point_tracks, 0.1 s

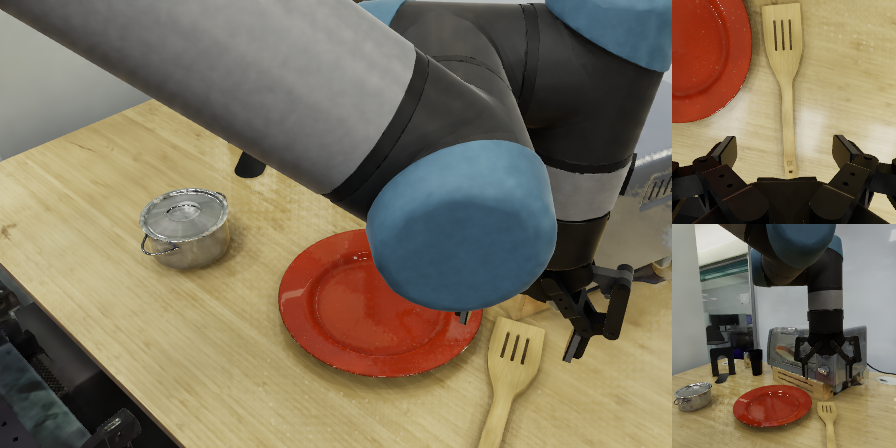R 161 95 520, -1 78 63, 89 29 -35, 85. Camera 559, 0 -78 -63
0: (548.3, 227.0, 0.444)
1: (459.6, 310.8, 0.538)
2: (577.4, 353.0, 0.502)

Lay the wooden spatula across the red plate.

0: (535.2, 301.3, 0.511)
1: (458.2, 364.8, 0.605)
2: (562.4, 404.6, 0.569)
